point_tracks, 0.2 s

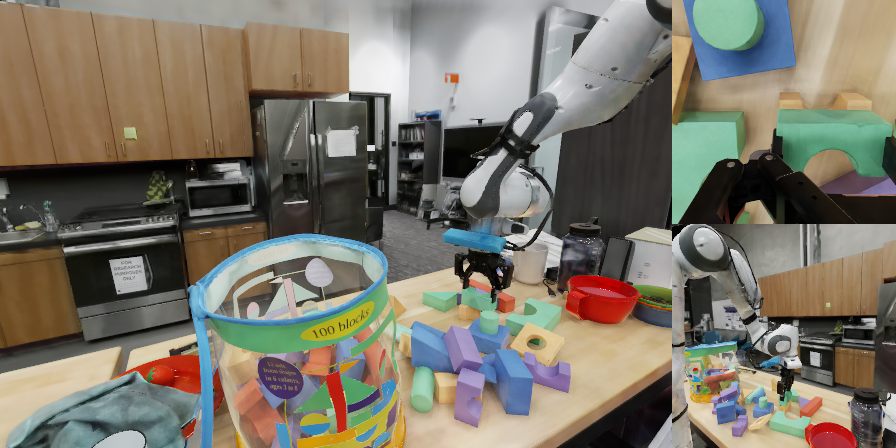R 364 183 827, -3 99 17, -64 -15 76, 69. Camera 461, -4 -97 -24
0: (484.0, 250.1, 0.807)
1: (496.5, 301.6, 0.793)
2: (462.7, 290.6, 0.860)

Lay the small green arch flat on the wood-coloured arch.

0: (484.3, 251.4, 0.807)
1: (500.4, 304.3, 0.787)
2: (459.2, 290.5, 0.868)
